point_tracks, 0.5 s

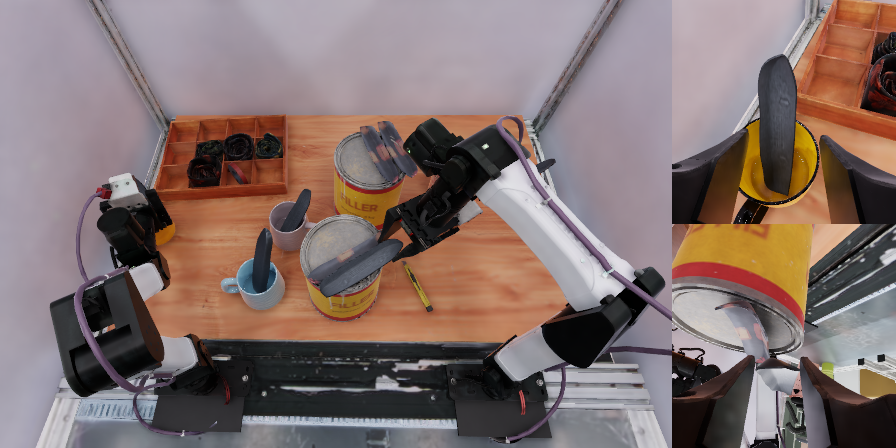R 101 41 671, -30 52 80, 54 79 -31, 36. L -447 -42 873, -37 -69 62, 93 -30 22, 59. Camera 854, -2 -51 -86
0: (426.0, 210.4, 0.574)
1: (383.9, 234.6, 0.679)
2: (402.2, 260.0, 0.662)
10: (146.5, 243.1, 0.798)
11: (160.8, 200.8, 0.881)
12: (125.3, 210.7, 0.864)

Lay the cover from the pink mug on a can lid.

0: (430.5, 216.2, 0.568)
1: (394.9, 249.9, 0.667)
2: (401.5, 259.0, 0.660)
10: (143.1, 239.9, 0.795)
11: (156.4, 197.3, 0.876)
12: (120.8, 206.9, 0.857)
